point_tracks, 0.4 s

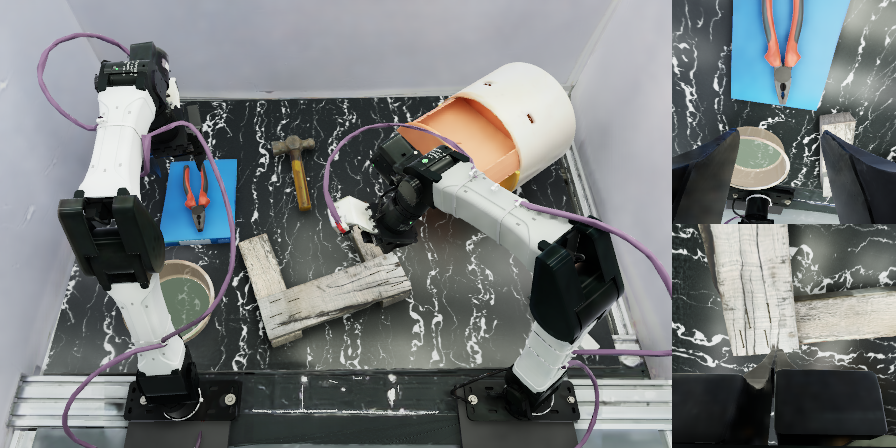R 89 45 922, -43 55 71, -25 -83 50, 1. L -303 -113 942, -7 25 96, 97 -20 13, 72. Camera 944, 0 -50 -86
0: (419.0, 211.3, 0.837)
1: (385.2, 252.6, 0.917)
2: (381.9, 243.0, 0.927)
10: (160.9, 138.6, 0.826)
11: (202.0, 160.5, 0.948)
12: (153.3, 169.2, 0.936)

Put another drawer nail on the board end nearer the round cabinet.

0: (414.1, 221.2, 0.888)
1: (382.2, 262.4, 0.962)
2: (378.1, 254.0, 0.972)
10: (160.9, 138.6, 0.826)
11: (201.9, 160.5, 0.948)
12: (153.3, 169.2, 0.936)
